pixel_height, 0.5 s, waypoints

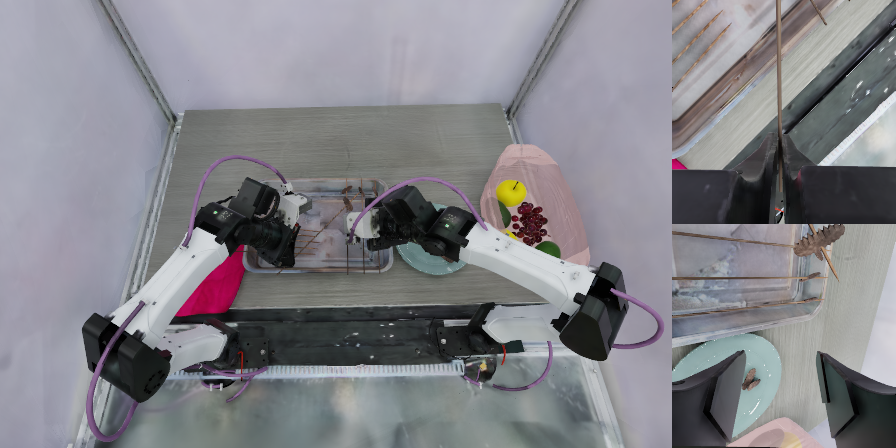R 103 760 422, -45 72 53, -6 -62 79, 60. L -114 776 324, 51 84 18, 72 -31 -62, 2. Camera 941, -1 88 47, 100 1 0

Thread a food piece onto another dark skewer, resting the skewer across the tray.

R417230148464539516501 L314247134517445519498
